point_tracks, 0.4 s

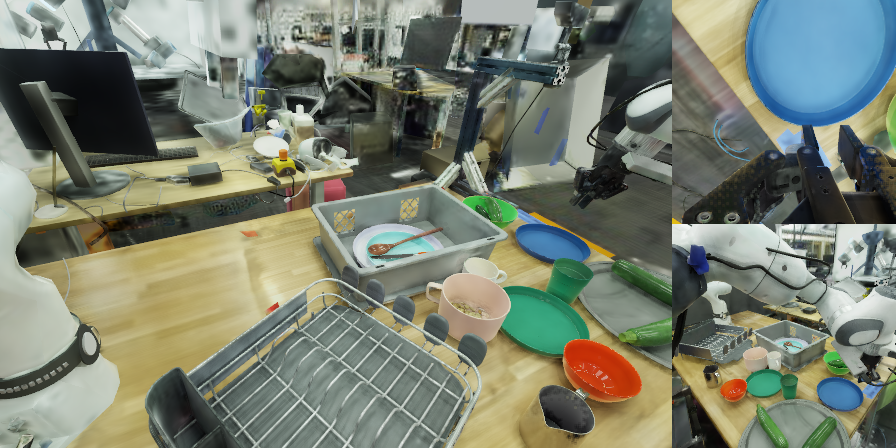R 660 -60 894, -29 72 63, -95 -29 -10, 23. Camera 546, 2 -84 -54
0: (615.5, 165.0, 0.819)
1: (586.3, 204.4, 0.896)
2: (572.2, 199.6, 0.892)

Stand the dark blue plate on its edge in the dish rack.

0: (644.0, 169.9, 0.805)
1: (610.9, 210.8, 0.875)
2: (597.2, 205.0, 0.869)
